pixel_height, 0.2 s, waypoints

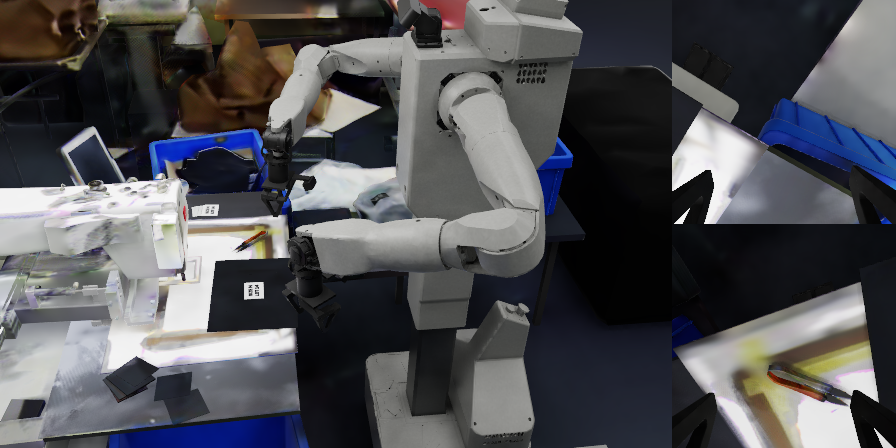R -160 1045 1620, -1 100 0, -25 -1 -97, 83. L -54 1067 1172, 4 100 3, 65 0 -76, 84. Base. Head -8 55. Camera 1540, 0 56 83, 100 0 0

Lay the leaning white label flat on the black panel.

R280202497500503500501 L313318473500500500501
